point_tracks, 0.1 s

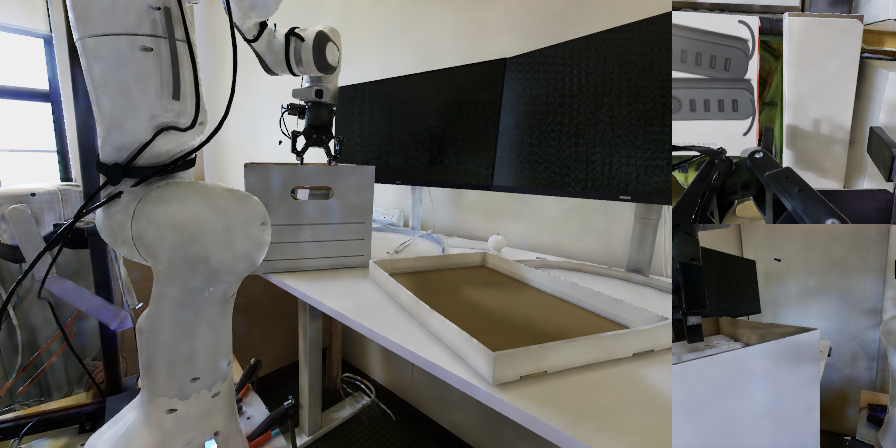R -58 -144 882, -11 97 19, 96 5 28, 70. Camera 267, 1 -98 -19
0: (318.9, 125.0, 0.859)
1: (298.1, 169.2, 0.870)
2: (330.6, 172.4, 0.895)

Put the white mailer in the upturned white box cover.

0: (317.7, 136.0, 0.861)
1: (296.5, 179.6, 0.874)
2: (328.7, 182.8, 0.900)
